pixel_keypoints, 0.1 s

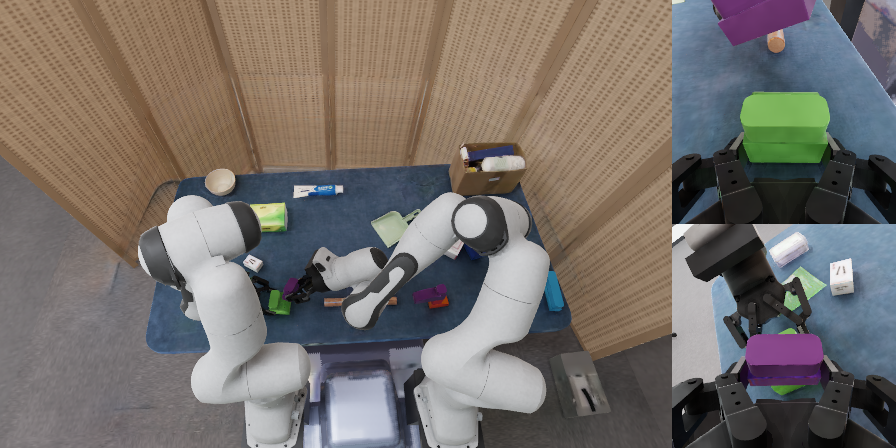R -132 208 1165, -77 35 54, 30 -54 79, 60. L -212 263 1239, 80 36 49, -7 86 -51, 61. Camera 1211, -2 -52 -86

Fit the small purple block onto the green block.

R480591486451612511454595476 L404604501436626510438609493
